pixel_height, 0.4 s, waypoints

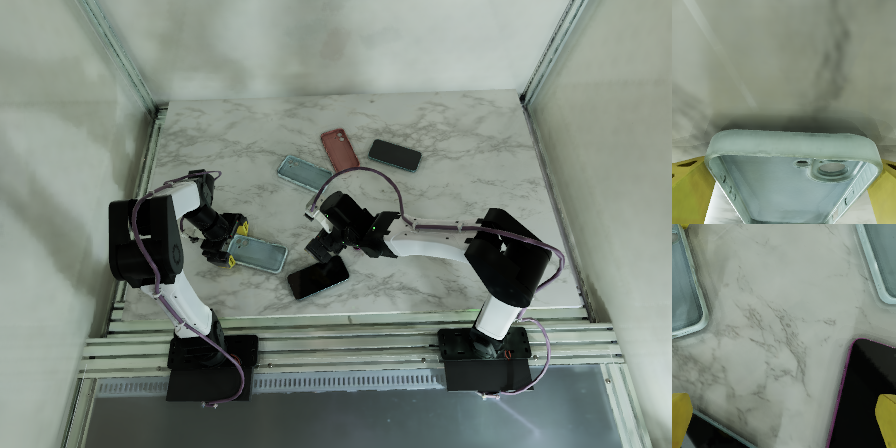R -46 894 443, -49 75 44, 59 -8 80, 93. L -275 971 433, 30 95 -9, 26 1 97, 75. Camera 985, -2 89 46, 100 2 0

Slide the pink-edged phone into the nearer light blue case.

R359226080510535523501 L238247014500500500494
